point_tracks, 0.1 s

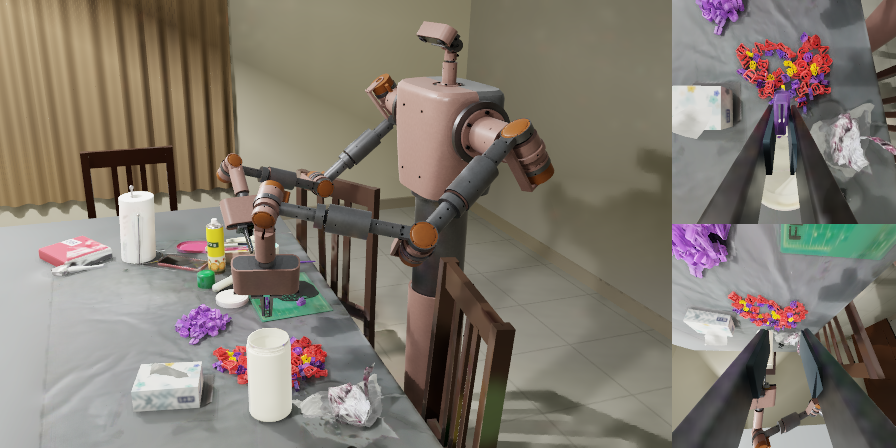R -229 68 1948, 28 89 -36, 92 -14 38, 26. L -159 196 1555, -5 72 69, 100 -1 9, 9. Camera 950, 0 -94 -34
0: (246.8, 210.9, 1.992)
1: (248.9, 248.7, 1.939)
2: (264.1, 246.4, 1.957)
10: (266.0, 274.2, 1.472)
11: (273.2, 308.9, 1.556)
12: (260.8, 309.2, 1.553)

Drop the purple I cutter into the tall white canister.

0: (247.2, 211.8, 1.991)
1: (249.4, 249.7, 1.939)
2: (264.6, 247.3, 1.957)
10: (265.1, 286.0, 1.431)
11: (271.6, 322.8, 1.511)
12: (262.6, 323.0, 1.509)
